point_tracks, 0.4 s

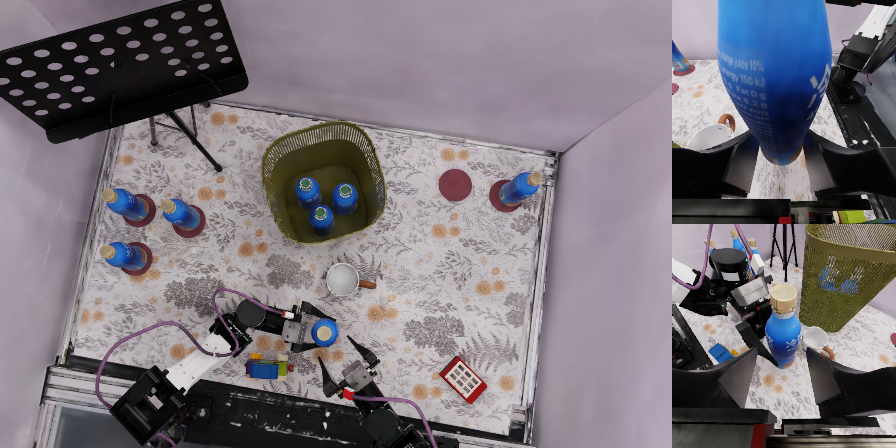R 0 264 1264, -57 -77 29, 81 -58 7, 72. L -20 244 1370, 97 23 4, -22 96 -15, 53. Camera 1547, 0 -14 -99
0: (370.0, 399.7, 1.230)
1: (318.1, 363.8, 1.261)
2: (353.9, 337.6, 1.267)
10: (275.4, 320.2, 1.365)
11: (323.6, 348.3, 1.365)
12: (330.9, 316.4, 1.376)

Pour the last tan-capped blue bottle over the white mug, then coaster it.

0: (358.1, 380.9, 1.234)
1: (306.1, 345.7, 1.260)
2: (341.9, 319.4, 1.267)
10: (275.3, 320.3, 1.364)
11: (325.6, 339.3, 1.367)
12: (328.8, 325.1, 1.371)
